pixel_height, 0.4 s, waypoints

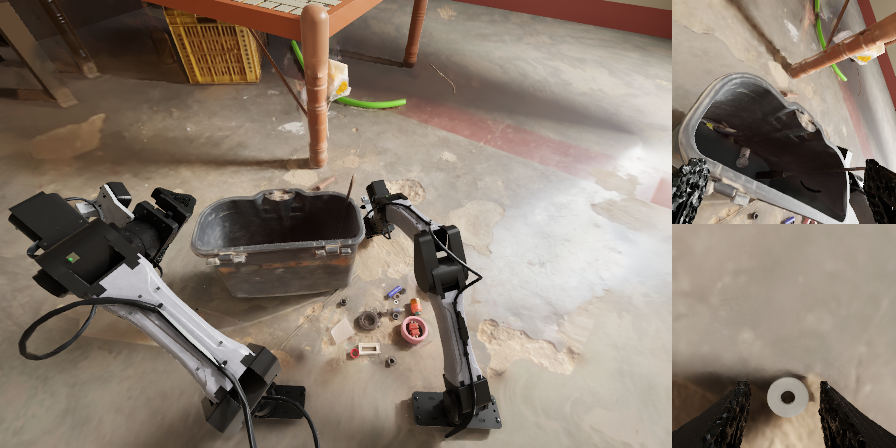R 132 834 623, -9 94 32, 96 0 29, 43. L -292 423 349, 12 49 86, 64 -71 31, 94. Camera 850, 0 78 62, 100 -1 0

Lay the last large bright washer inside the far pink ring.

R372234011498500500497 L178218427500500500500
